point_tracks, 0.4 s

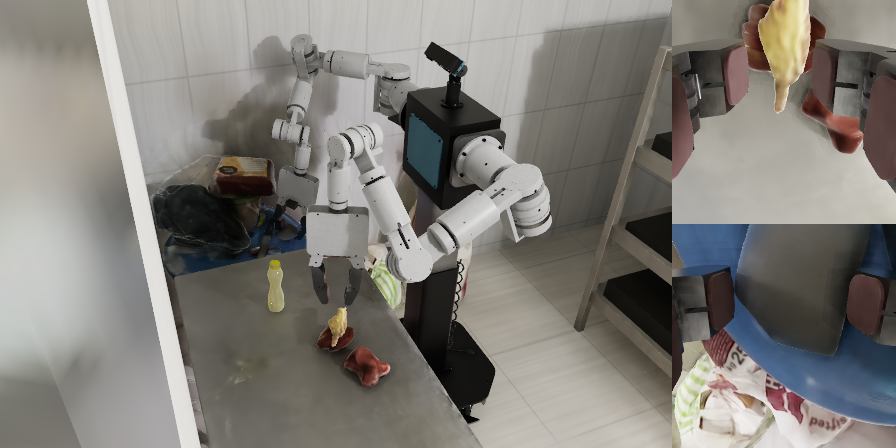R -180 31 2396, -16 78 60, -86 -41 30, 71. L 2 202 1603, -2 84 54, 100 6 -6, 53. Camera 1232, 0 -83 -56
0: (295.0, 207.9, 2.324)
1: (301.0, 236.4, 2.383)
2: (282.0, 227.1, 2.410)
10: (337.7, 262.8, 1.538)
11: (350.3, 299.5, 1.601)
12: (323.4, 297.7, 1.605)

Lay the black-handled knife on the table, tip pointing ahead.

0: (294.9, 208.3, 2.322)
1: (301.0, 236.6, 2.381)
2: (281.6, 227.6, 2.407)
10: (337.6, 262.9, 1.538)
11: (350.2, 299.6, 1.601)
12: (323.4, 297.7, 1.605)
